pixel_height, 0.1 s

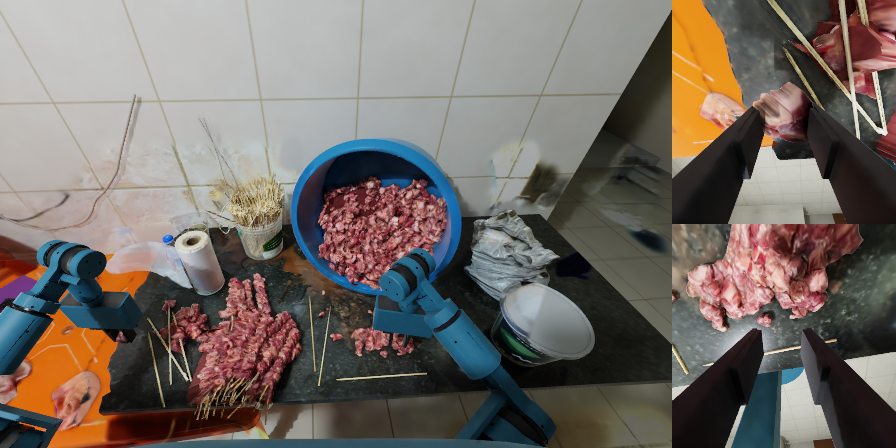R 165 710 392, 0 100 1, 99 1 -15, 31. L -548 709 401, -1 100 -1, 100 1 -3, 33. Base. Camera 798, 0 63 77, 100 -1 0

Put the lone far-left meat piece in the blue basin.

R398340089500500500501 L137328118501502500493
